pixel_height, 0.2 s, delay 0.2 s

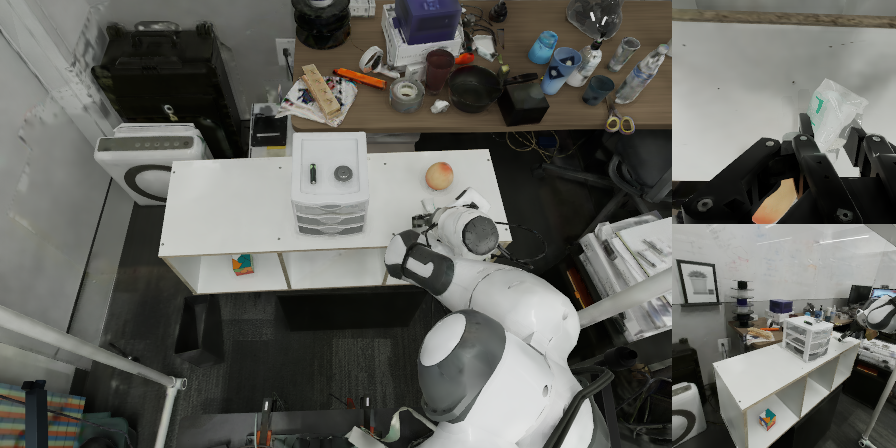R 245 977 521, -4 84 55, -100 0 -7, 28. Camera 1315, 0 89 46, 100 0 0

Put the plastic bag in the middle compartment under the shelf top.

R434217375497500500472
